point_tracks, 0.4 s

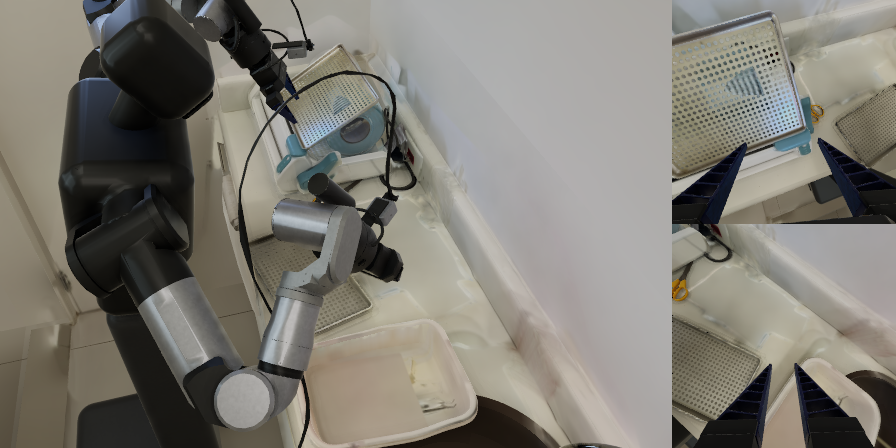R 100 91 1112, 46 25 85, 81 29 -52, 34. L -97 -277 1430, 56 60 57, 0 68 -73, 103. Camera 997, 0 -72 -69
0: (362.5, 260.2, 1.010)
1: (377.4, 268.3, 1.126)
2: (402.4, 277.9, 1.098)
10: (263.5, 70.0, 1.361)
11: (294.2, 122.1, 1.385)
12: (296.5, 93.9, 1.475)

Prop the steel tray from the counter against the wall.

0: (355.8, 241.3, 1.055)
1: (360.9, 259.6, 1.171)
2: (386.8, 262.8, 1.151)
